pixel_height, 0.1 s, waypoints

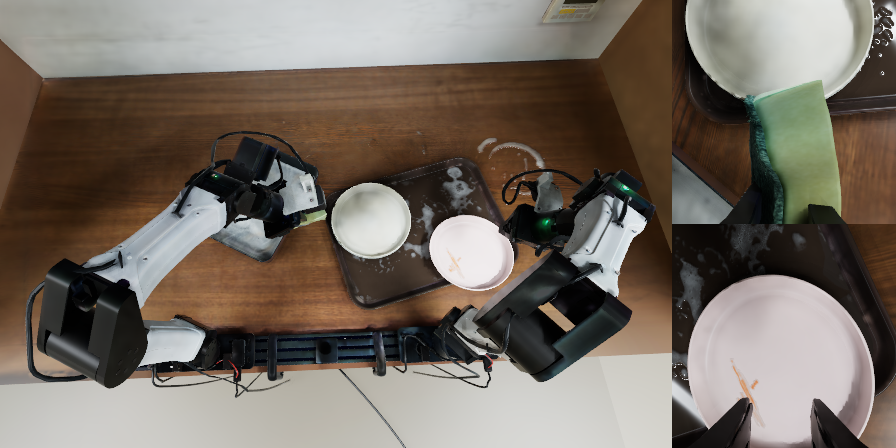R 347 717 262, -25 93 27, 94 30 -17, 29. L -73 719 293, 55 83 12, 22 -1 -98, 18. Camera 843, -1 93 36, 100 1 0

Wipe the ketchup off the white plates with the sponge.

R529238132496505495501 L303219123500500500494
